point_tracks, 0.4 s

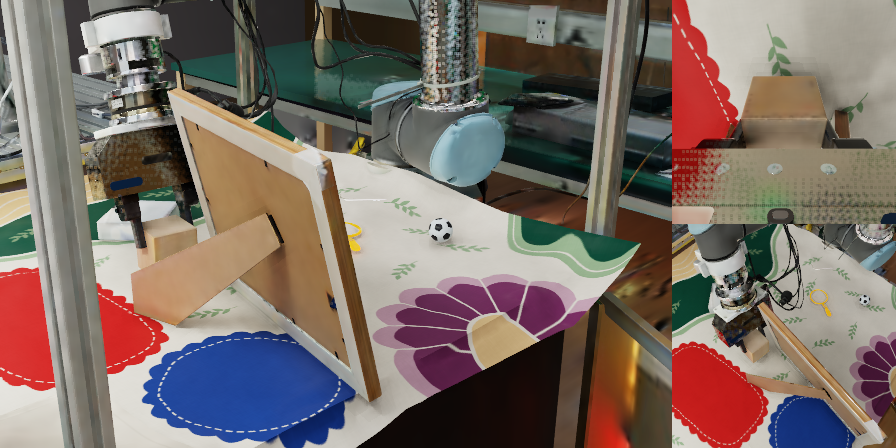R -213 16 1128, 18 98 10, 82 -20 53, 58. Camera 477, 0 -94 -35
0: (146.5, 142.5, 1.117)
1: (136.4, 243.8, 1.108)
2: (194.0, 230.6, 1.149)

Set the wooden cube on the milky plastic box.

0: (142.0, 135.0, 1.126)
1: (146.7, 232.1, 1.127)
2: (174.4, 226.1, 1.147)
